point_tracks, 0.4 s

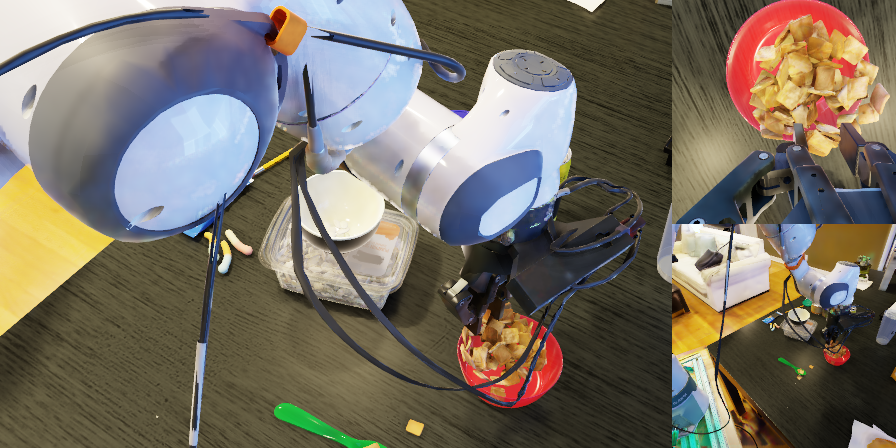R 168 103 957, 1 68 73, -80 45 -41, 30. Camera 862, 0 -69 -73
0: (498.7, 245.0, 0.869)
1: (500.7, 304.7, 0.967)
2: (468.3, 326.5, 0.947)

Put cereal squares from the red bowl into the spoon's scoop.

0: (499.0, 274.4, 0.903)
1: (491.0, 336.4, 0.994)
2: (478.3, 344.7, 0.986)
